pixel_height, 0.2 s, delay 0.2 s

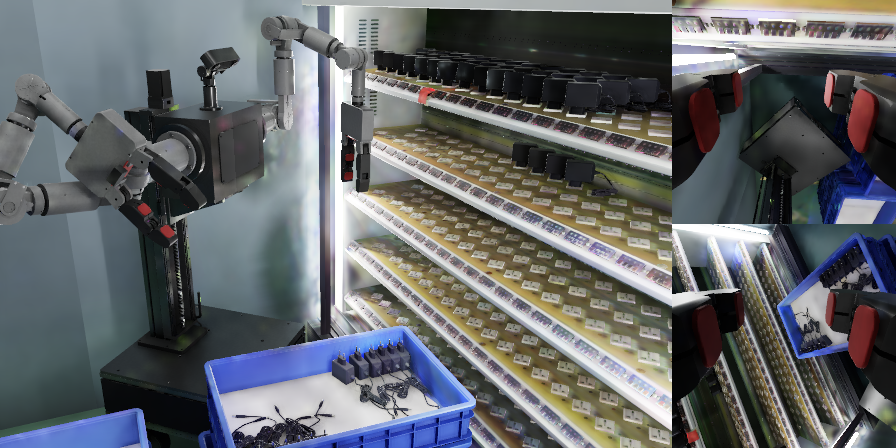R -349 474 1319, 74 65 -18, -62 76 18, 106. L 67 632 2170, -2 100 2, 36 3 -93, 106. Camera 1076, 0 34 94, 100 0 0

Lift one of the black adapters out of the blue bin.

R224238567507471501500 L354183444500500500500
